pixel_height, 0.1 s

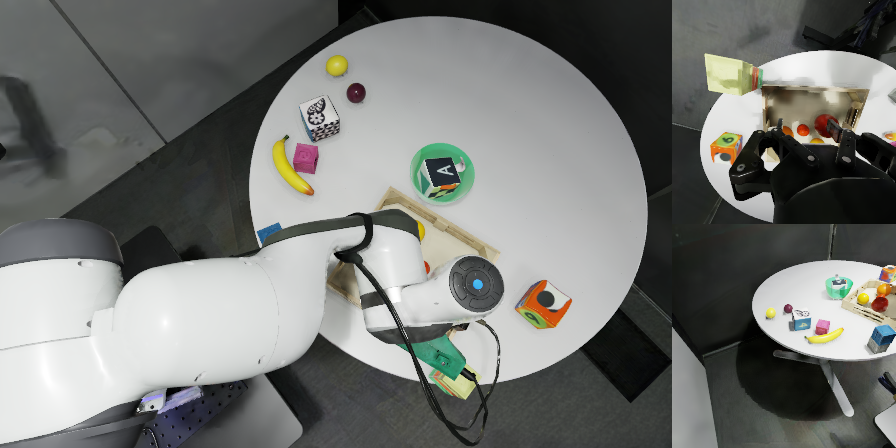R 162 886 106, -1 100 4, -85 -3 53, 78. Camera 1063, -1 95 30, 100 1 0

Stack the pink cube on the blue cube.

R406292178496498499499
